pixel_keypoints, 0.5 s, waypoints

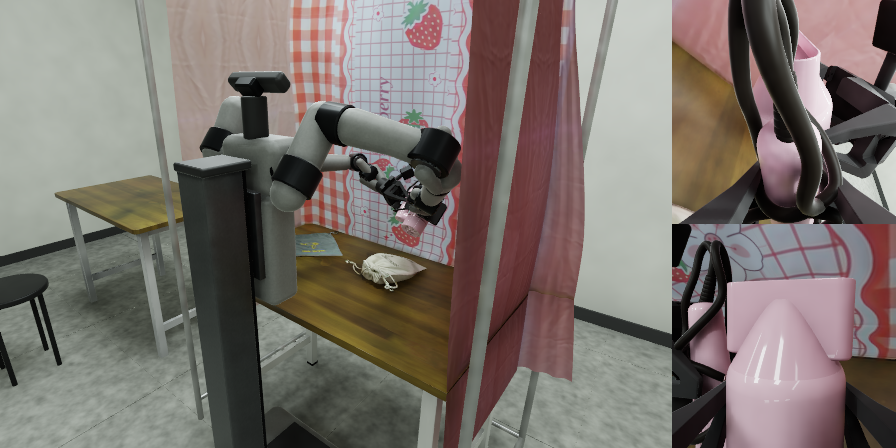R 280 -49 1284, 14 4 99, 85 51 -14, 66. L 238 -72 1322, 58 48 -66, -42 -51 -75, 34. Camera 651, 0 -94 -34

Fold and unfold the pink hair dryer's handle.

R592464504581467502594476507 L549444501572465511573470491
